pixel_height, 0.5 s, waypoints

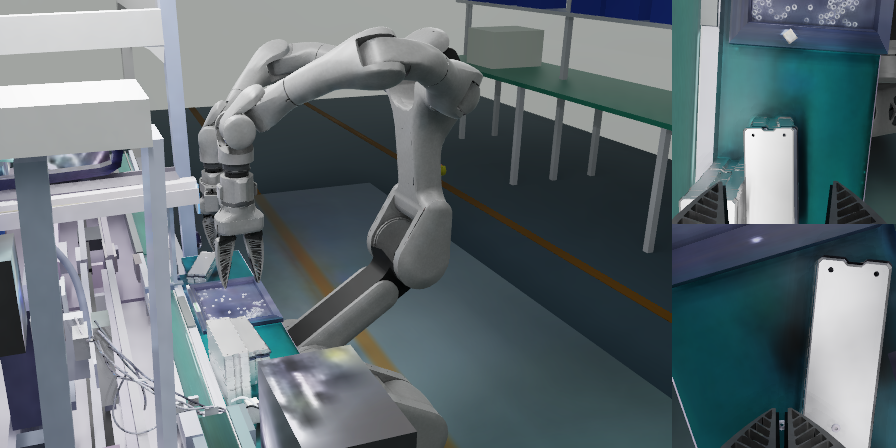R -339 814 2013, 1 100 -1, -100 1 -4, 4. L -210 680 1515, -1 100 -1, 92 1 40, 65. Base. Camera 870, 0 34 94, 100 0 0

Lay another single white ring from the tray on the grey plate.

R207249049502512501499 L241278190500500500501
